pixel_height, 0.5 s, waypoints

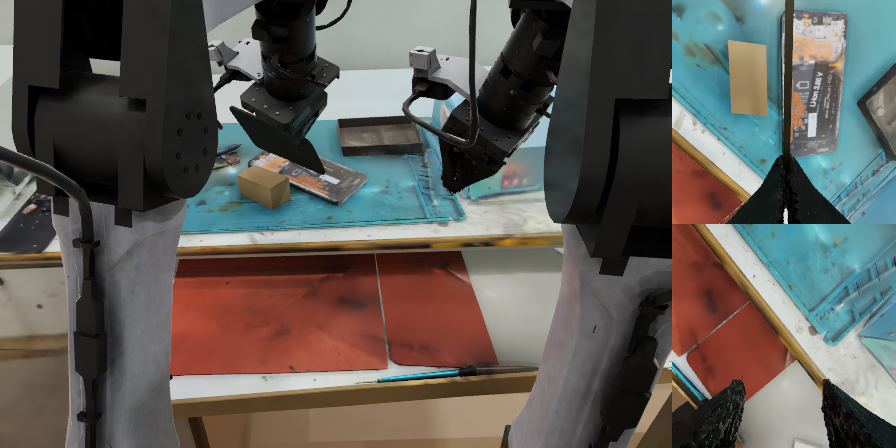R 130 357 501, -27 94 20, 60 0 80, 49. L -59 364 594, -4 95 32, 58 -24 78, 4. Camera 522, -2 65 76, 100 2 0

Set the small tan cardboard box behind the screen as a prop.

R464172165499500500501 L296138151501500501496
